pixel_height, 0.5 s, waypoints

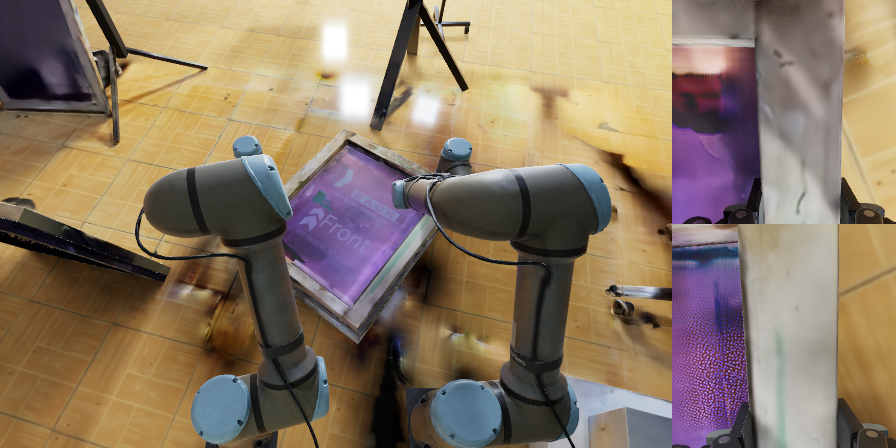R 295 1111 729, 0 100 0, 78 0 -62, 53. L -250 1112 752, 0 100 -1, -78 0 62, 48. Camera 1224, -2 85 53, 100 2 0

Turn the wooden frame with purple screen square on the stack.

R433215109500499500535 L268212108500499500539
